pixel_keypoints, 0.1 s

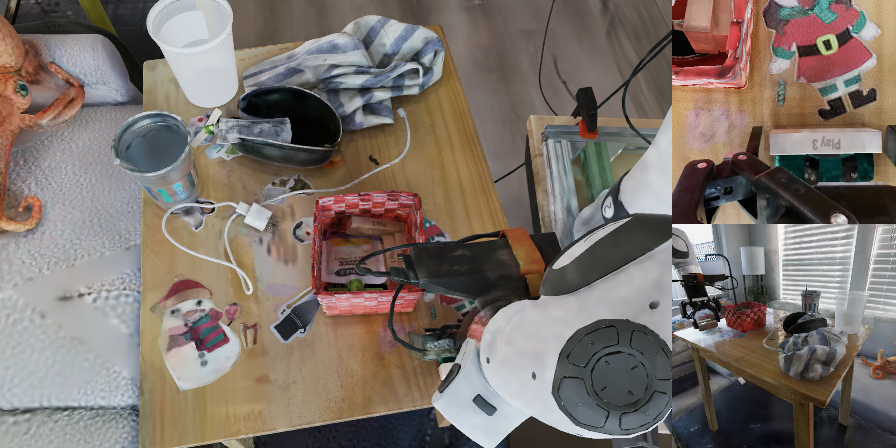R 157 132 654, -2 12 99, 99 -11 4, 88. Camera 660, -1 -45 -89

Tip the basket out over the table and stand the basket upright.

R666673452587666461677650461
